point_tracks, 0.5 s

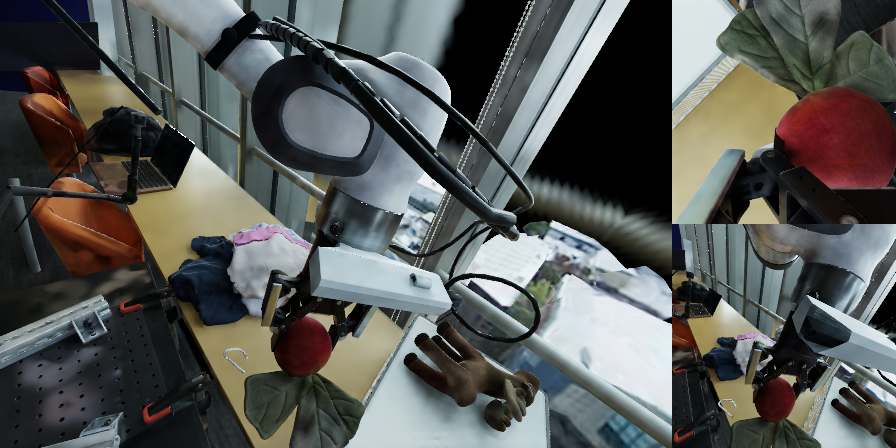R -46 162 356, -38 88 29, -89 -26 -37, 70. Camera 578, 21 -84 -51
0: (335.6, 271.2, 0.321)
1: (331.9, 348.3, 0.373)
2: (268.7, 342.5, 0.339)

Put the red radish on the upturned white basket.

0: (397.0, 290.2, 0.312)
1: (371.5, 365.8, 0.356)
2: (339.4, 365.6, 0.335)
